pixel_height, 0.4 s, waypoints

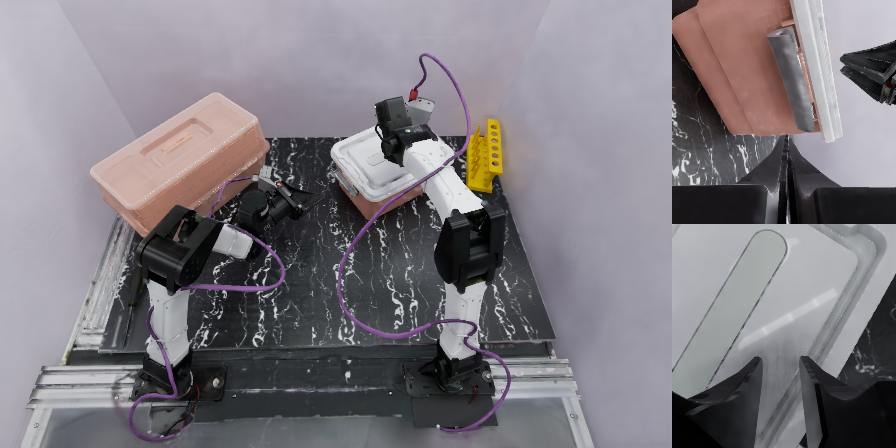R 194 700 665, 38 63 68, 89 -3 -46, 29. L -34 776 591, 69 2 72, 21 -96 -17, 0. Camera 897, 1 84 54, 100 -2 0

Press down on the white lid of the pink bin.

R394149201502463503471 L327197093485499469500
